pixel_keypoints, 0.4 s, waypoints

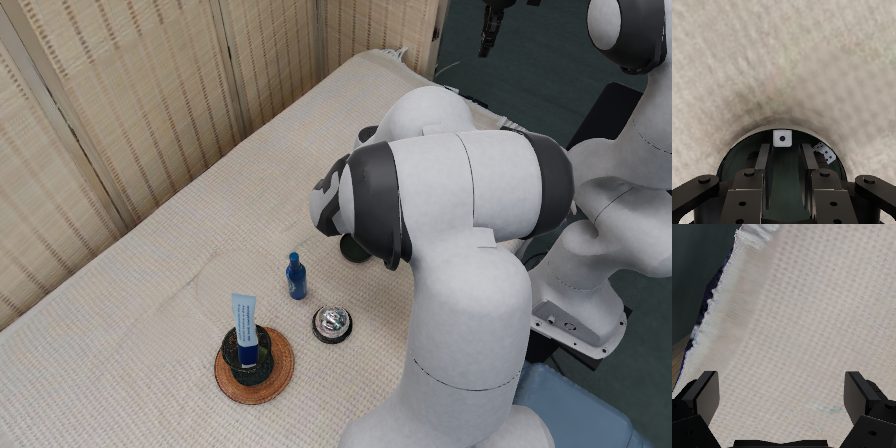R 343 -417 1159, -2 57 82, -23 80 -55, 72. L 70 34 1136, -1 57 82, 42 75 -51, 17. Camera 986, 1 -56 -83

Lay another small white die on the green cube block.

R662158500649212502646251498 L536472503535527504529512501
